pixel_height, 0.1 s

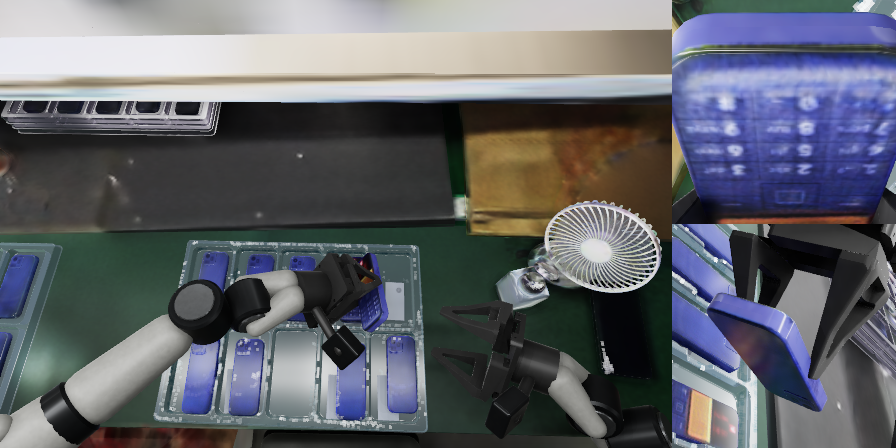R 131 563 76, -90 22 38, 7 -78 62, 72. L 25 614 151, 74 65 17, -56 73 -39, 51. Camera 772, -3 92 39, 100 3 0

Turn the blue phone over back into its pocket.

R414330215502495501500 L355298171488490471490
